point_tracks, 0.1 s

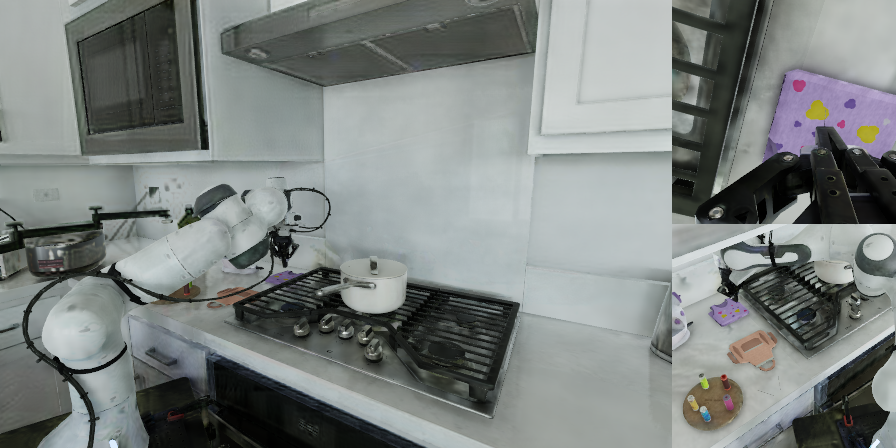R -204 161 1368, 7 97 22, -96 0 30, 1. Camera 465, -1 -99 -17
0: (282.1, 235.2, 1.342)
1: (287.6, 264.2, 1.365)
2: (282.8, 264.0, 1.371)

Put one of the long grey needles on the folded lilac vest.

0: (285.2, 243.7, 1.354)
1: (288.5, 273.0, 1.370)
2: (283.9, 272.7, 1.376)
